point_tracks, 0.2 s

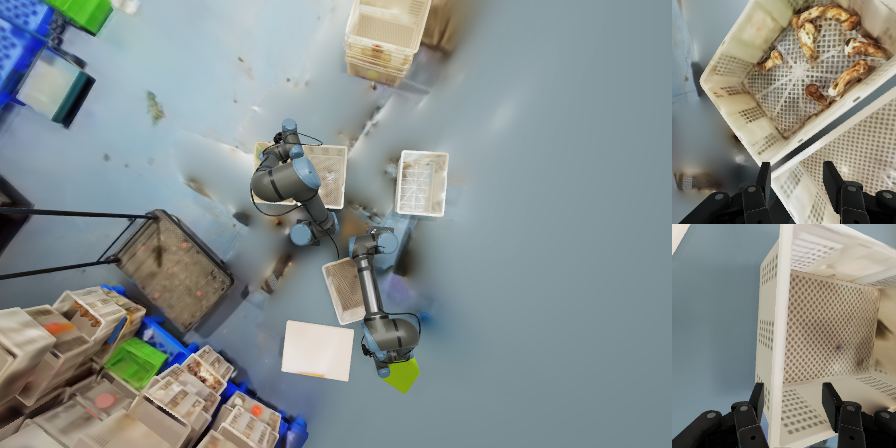R 242 743 1393, -15 -42 89, -35 -82 -45, 56. L -310 -407 1244, -25 28 93, 67 -64 37, 50. Camera 1641, -4 1 -100
0: (374.5, 341.4, 1.285)
1: (370.5, 328.5, 1.410)
2: (367.6, 322.4, 1.376)
10: (289.0, 150.1, 1.133)
11: (292.7, 159.0, 1.257)
12: (284.5, 164.6, 1.231)

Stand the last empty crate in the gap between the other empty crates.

0: (368.4, 345.6, 1.278)
1: (365.8, 333.2, 1.403)
2: (363.2, 326.3, 1.375)
10: (289.1, 150.1, 1.133)
11: (292.7, 159.0, 1.257)
12: (284.6, 164.6, 1.232)
